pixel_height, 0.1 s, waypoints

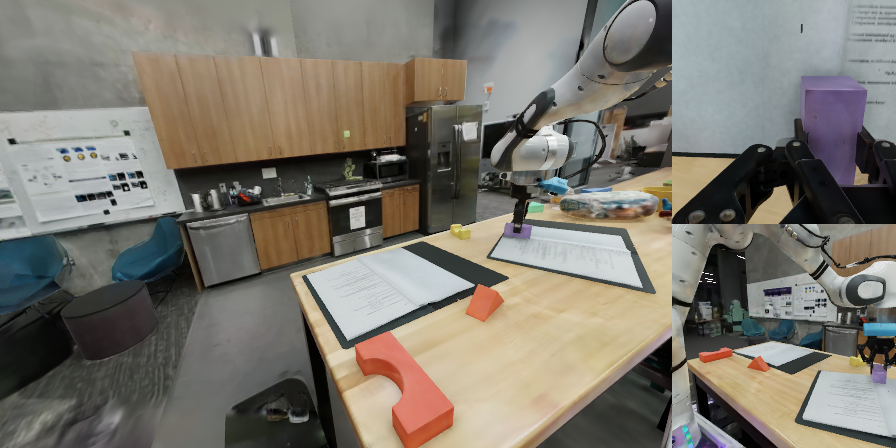R 621 323 777, 0 100 3, -68 2 -73, 31. Camera 369, -3 30 95, 100 10 0

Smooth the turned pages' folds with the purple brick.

R503227046496504500469
